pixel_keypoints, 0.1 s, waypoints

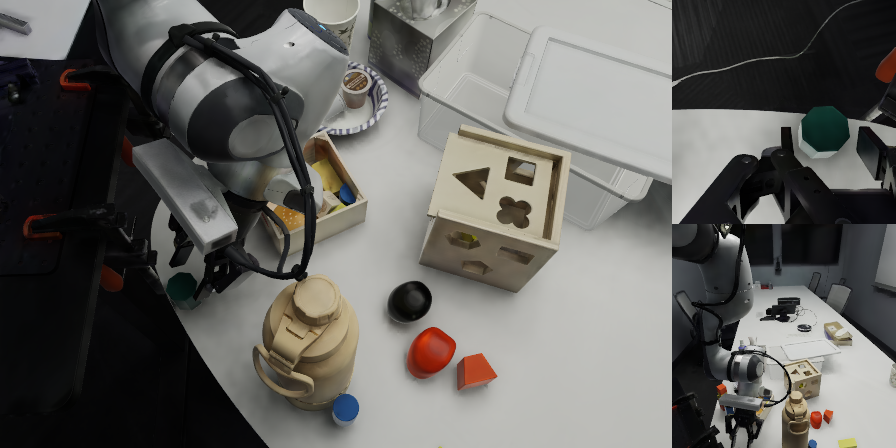R -182 66 647, -49 70 51, -63 -69 35, 53. Camera 663, 1 -46 -89

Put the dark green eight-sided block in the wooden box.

R385492527367624526336558527
